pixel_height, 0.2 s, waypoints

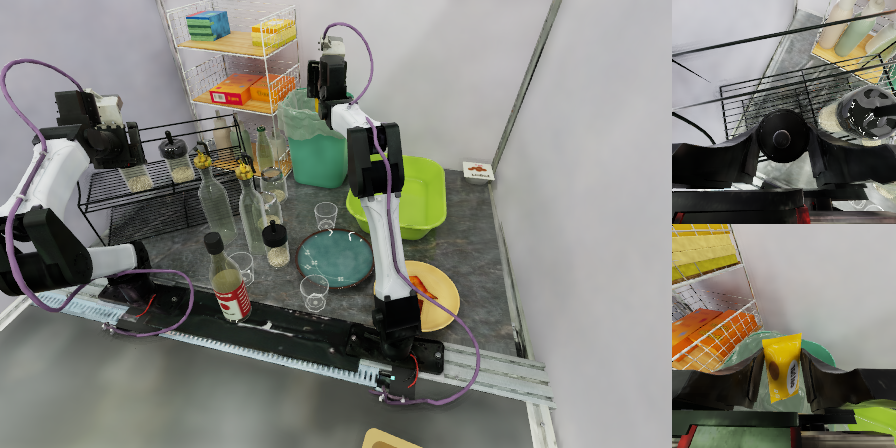R -34 362 1007, -12 -6 99, 99 6 13, 56. L -520 456 730, -16 51 84, 98 0 19, 60. Camera 682, 0 68 73, 100 0 0

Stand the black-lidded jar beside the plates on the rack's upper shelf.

R324085313498500499494 L130160226500500500480
